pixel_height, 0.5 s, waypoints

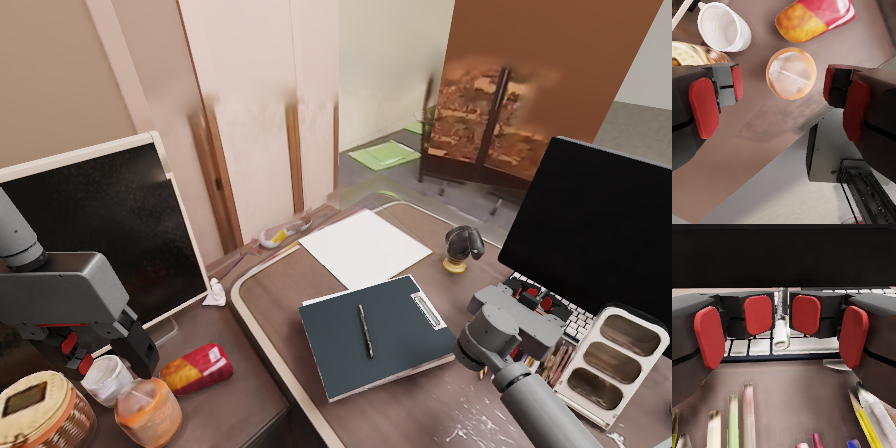R 570 700 591, 73 34 59, 62 1 -78, 2. L -436 595 330, -1 100 2, 100 1 -2, 106. Base. Camera 732, 0 60 80, 100 1 0

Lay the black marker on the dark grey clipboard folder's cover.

R508305102490474511498 L115367137 B500500500
